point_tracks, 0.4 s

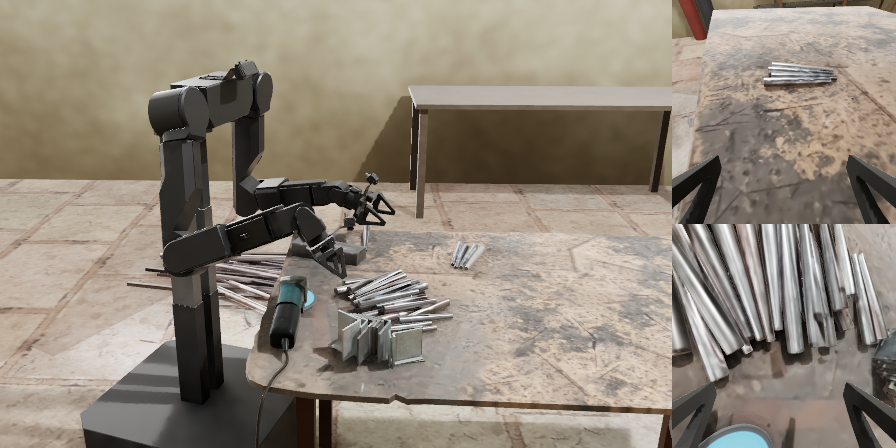R 6 119 1750, 53 84 12, 18 3 -98, 99. L 156 -22 2149, 87 46 -18, -36 33 -88, 99. Camera 804, 0 -94 -34
0: (312.7, 231.5, 1.735)
1: (334.3, 269.5, 1.809)
2: (342.9, 274.3, 1.692)
10: (352.6, 199.1, 2.171)
11: (380.9, 223.3, 2.097)
12: (392.4, 210.9, 2.202)

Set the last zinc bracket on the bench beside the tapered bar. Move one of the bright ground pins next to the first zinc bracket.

0: (318.1, 210.8, 1.668)
1: (345.2, 250.8, 1.720)
2: (339.8, 258.6, 1.635)
10: (368.7, 197.5, 2.159)
11: (393.7, 227.8, 2.104)
12: (408.6, 210.0, 2.169)
